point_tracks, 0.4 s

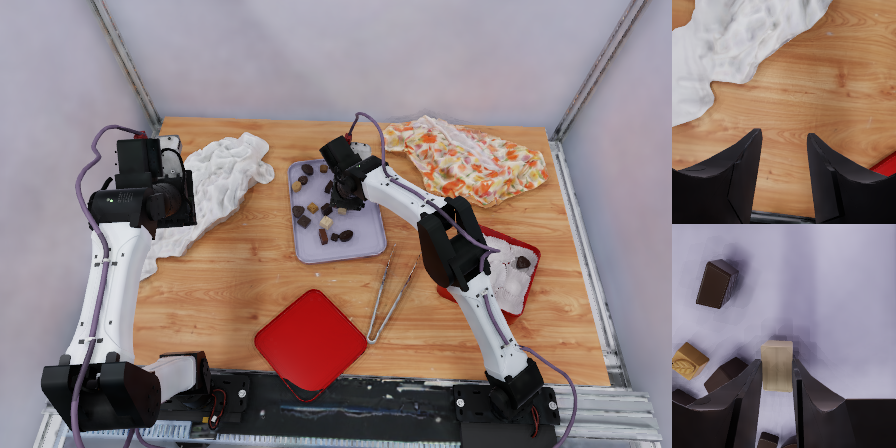R 18 -52 1138, -9 0 100, 99 14 8, 22. L -297 -20 874, -4 -15 99, 100 -7 3, 32. Camera 976, -1 -52 -86
0: (348.6, 200.8, 1.019)
1: (335.0, 202.1, 1.137)
2: (351.3, 204.6, 1.140)
10: (161.2, 222.2, 0.756)
11: (195.8, 212.5, 0.875)
12: (168.7, 214.4, 0.874)

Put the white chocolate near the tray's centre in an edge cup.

0: (354.5, 187.4, 0.962)
1: (339.0, 185.1, 1.078)
2: (351.7, 187.5, 1.082)
10: (161.2, 222.2, 0.756)
11: (195.5, 212.4, 0.875)
12: (168.9, 214.3, 0.874)
